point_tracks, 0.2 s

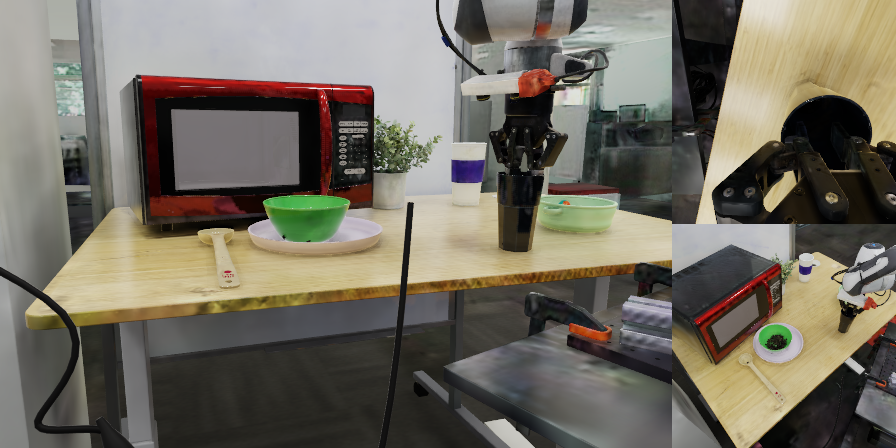R 317 -67 872, -1 98 20, -56 -17 81, 31. Camera 219, 0 -98 -20
0: (528.5, 111.8, 0.848)
1: (535.7, 185.8, 0.851)
2: (510.3, 182.7, 0.892)

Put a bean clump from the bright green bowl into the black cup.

0: (527.9, 110.1, 0.847)
1: (535.3, 184.2, 0.851)
2: (509.5, 181.0, 0.892)
